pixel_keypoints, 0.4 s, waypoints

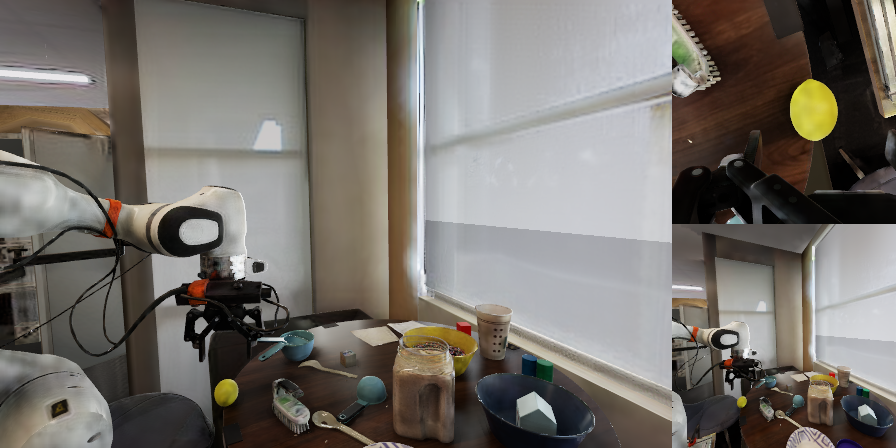R -222 275 661, 1 100 6, -99 1 -11, 89. Camera 410, -2 -100 -7

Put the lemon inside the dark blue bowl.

R387619498416702500362707503
